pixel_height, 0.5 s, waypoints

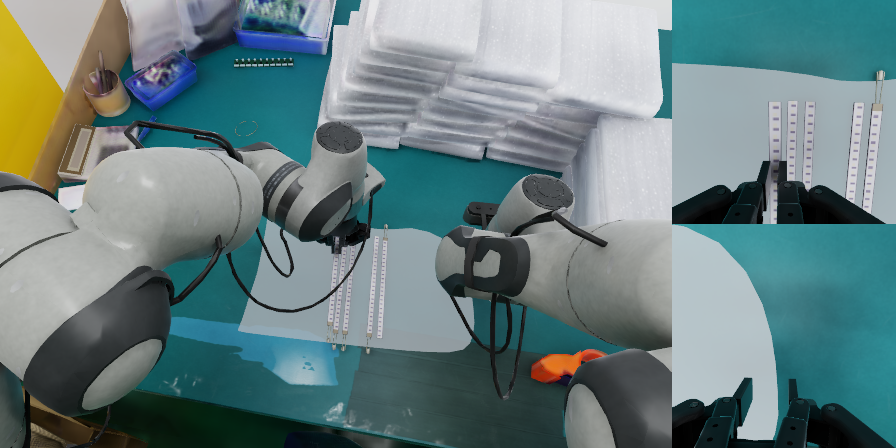R 280 898 353, 0 100 0, 99 0 -11, 34. L 2 896 445, 0 100 0, 100 0 -8, 10. Camera 954, 0 87 49, 100 0 0

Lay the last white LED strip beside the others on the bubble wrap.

R479289058499499499499 L337248058500503501490
